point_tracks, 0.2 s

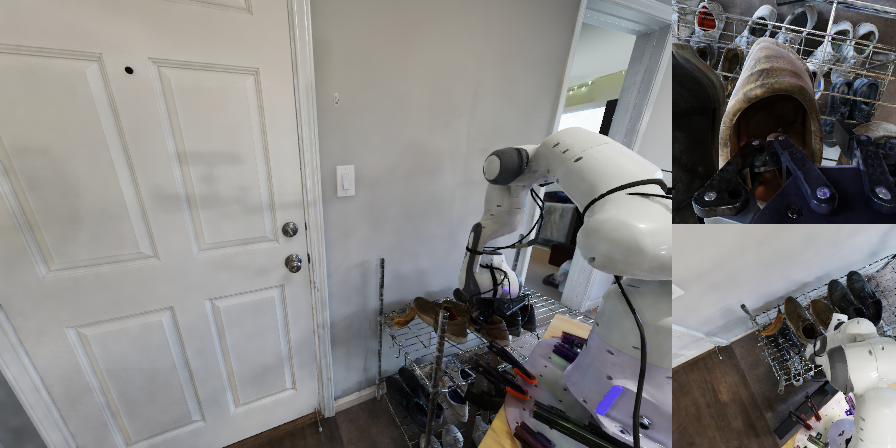R 609 433 880, 9 95 30, -89 21 -40, 47. Camera 516, -4 -96 -27
0: (484.6, 303.3, 0.844)
1: (486.1, 324.1, 0.893)
2: (476.2, 330.6, 0.867)

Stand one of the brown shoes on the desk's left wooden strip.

0: (484.6, 303.3, 0.844)
1: (483.3, 326.0, 0.886)
2: (479.2, 328.7, 0.874)
